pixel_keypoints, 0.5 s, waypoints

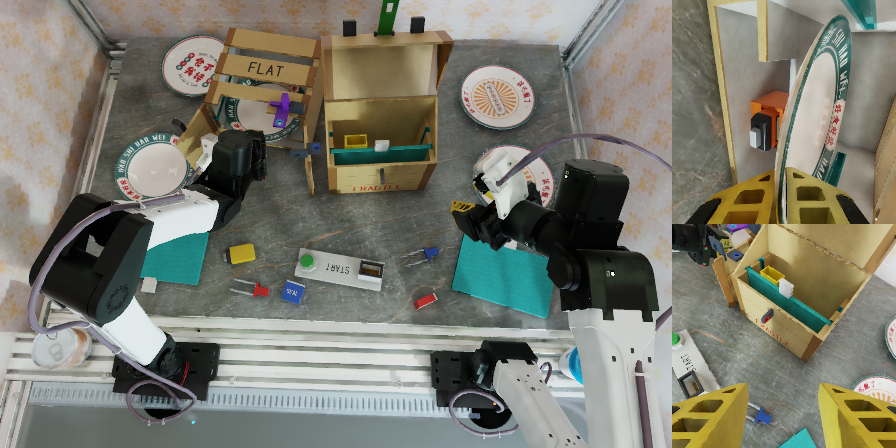R 205 -42 634, -48 -39 78, 75 -65 14, 43. L -166 -181 876, 12 -65 75, 4 -76 -65, 5. Camera 844, -1 -32 -95

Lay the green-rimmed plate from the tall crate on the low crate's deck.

R699506500619477500645441499 L410403522426357524427368519
